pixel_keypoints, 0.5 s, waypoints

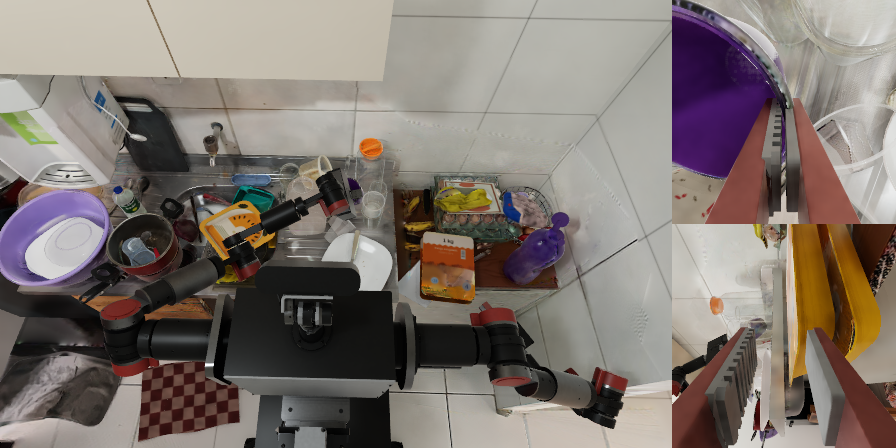R 485 273 1262, -50 -75 42, -1 49 87, 24. L 47 -72 1285, 25 14 96, 23 95 -19, 2. Camera 1321, 1 -48 -88

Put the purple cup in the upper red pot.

R673673500649623504646627497 L479407366506433359505428360
